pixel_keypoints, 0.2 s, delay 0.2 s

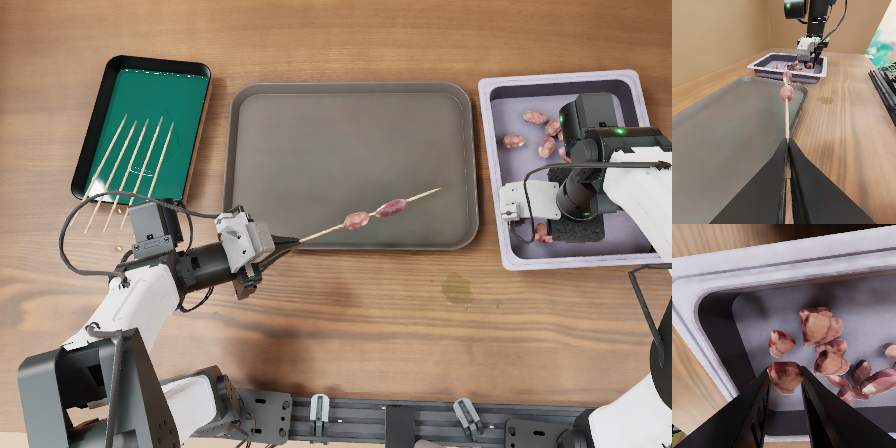R 335 -2 852, 11 31 94, 5 -95 31, 31. L -65 30 808, 90 -23 38, 35 89 -30, 3. Camera 880, -4 -30 -95

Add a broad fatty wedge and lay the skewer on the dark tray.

R688393443674462455662419452 L372564500456540501453522499
